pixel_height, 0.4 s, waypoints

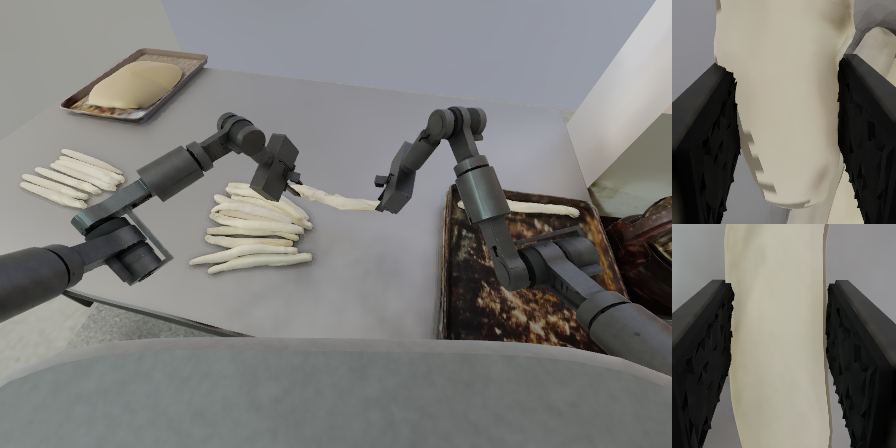R 125 652 552, -25 96 16, 27 -9 96, 27. L -129 672 631, 34 91 25, -33 36 -87, 26. Base. Camera 808, -1 81 59, 100 1 0

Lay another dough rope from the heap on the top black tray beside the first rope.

R382203156500500500497 L298189136500500500498 B496481488
